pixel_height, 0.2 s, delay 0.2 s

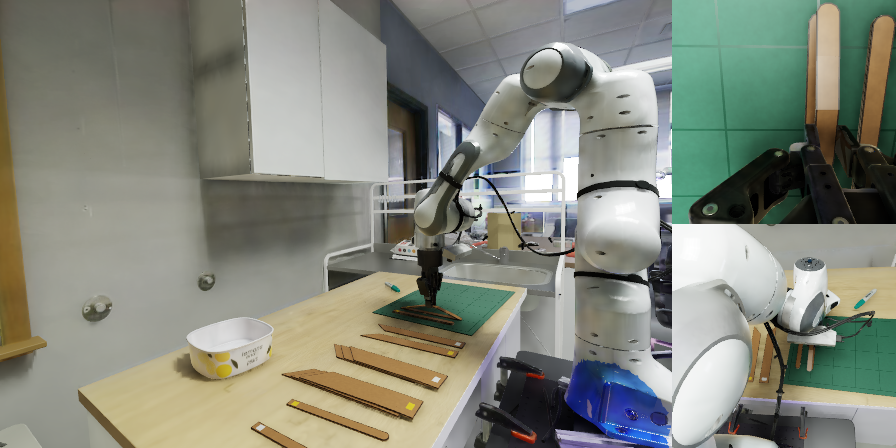R 278 321 979, 0 100 -2, -65 -2 -76, 16. Camera 362, 0 7 100, 100 4 0

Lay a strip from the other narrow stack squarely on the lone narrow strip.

R429307026503500500484
